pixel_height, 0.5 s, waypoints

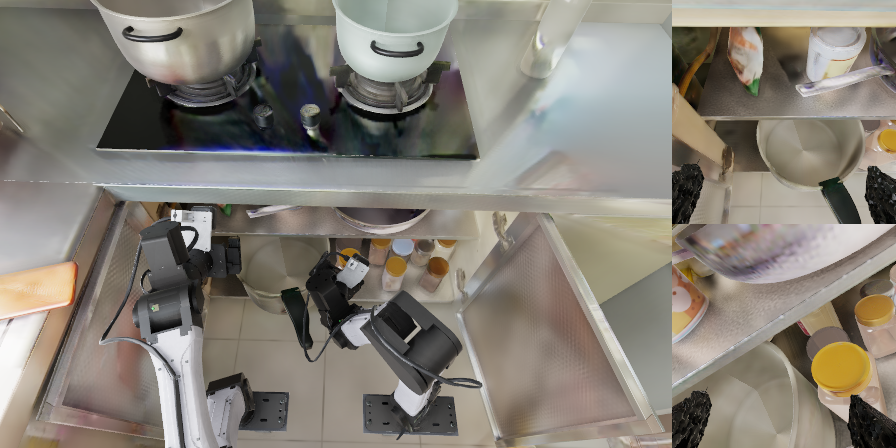R 14 895 447, 6 39 92, 81 52 -27, 80. L -239 671 382, 4 59 81, 100 0 -4, 94. Camera 1218, 1 84 53, 100 -1 0

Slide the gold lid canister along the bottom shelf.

R348274245492476437499 L214241548
